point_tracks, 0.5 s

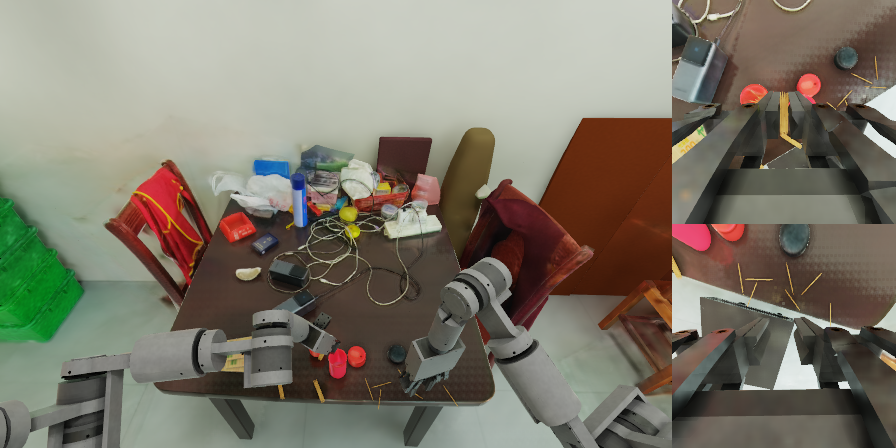R 189 370 729, 0 73 68, 96 -20 21, 27. L -21 296 809, 24 42 88, 84 36 -40, 9. Base. Camera 900, 0 -73 -68
0: (429.7, 363.6, 0.647)
1: (409.7, 389.5, 0.724)
2: (428.4, 383.2, 0.734)
10: (313.6, 335.7, 0.703)
11: (332.4, 344.0, 0.803)
12: (323.0, 338.1, 0.814)
base: (0.000, 0.000, 0.000)

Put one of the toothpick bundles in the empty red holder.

0: (429.6, 363.5, 0.647)
1: (409.2, 389.6, 0.724)
2: (428.6, 383.1, 0.735)
10: (316.2, 342.5, 0.694)
11: (337.4, 344.0, 0.797)
12: (328.8, 338.9, 0.807)
base: (0.000, 0.000, 0.001)
